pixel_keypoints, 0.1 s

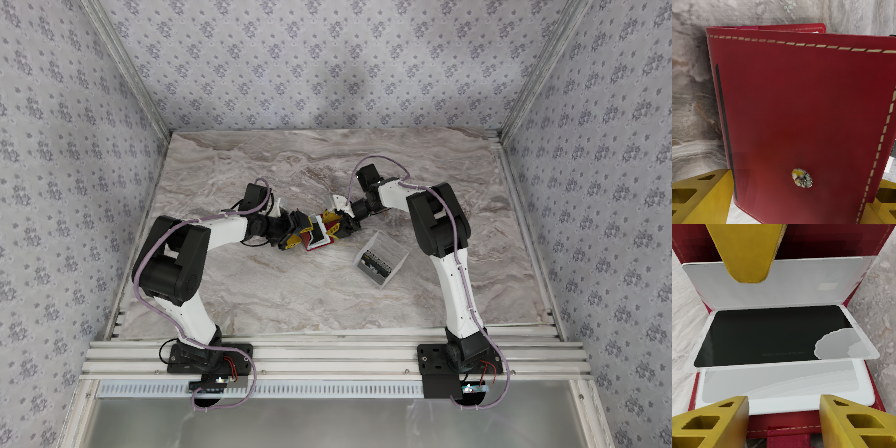R -24 8 1079, -85 44 28, -27 -84 47, 35. L -90 27 1035, 72 16 68, 61 -61 -51, 51. Camera 955, 0 -50 -87

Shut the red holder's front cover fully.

R527478500493515502489495498 L437494496481490489469509491
